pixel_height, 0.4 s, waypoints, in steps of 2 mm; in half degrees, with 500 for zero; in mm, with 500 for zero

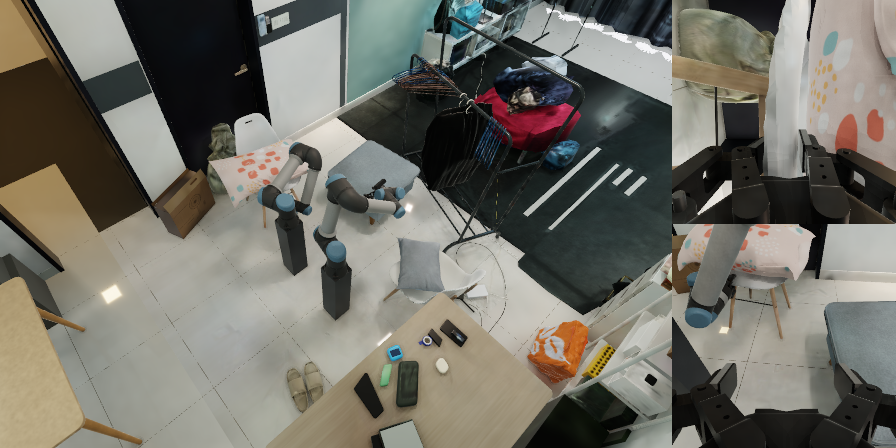R 224 1968 1740, -60 57 55, 68 1 73, 82. L -495 2309 2045, -59 1 81, 0 -100 1, 20. Camera 2728, 0 80 60, 100 0 0

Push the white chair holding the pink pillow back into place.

R369192380500500500501 L277184209501500500480
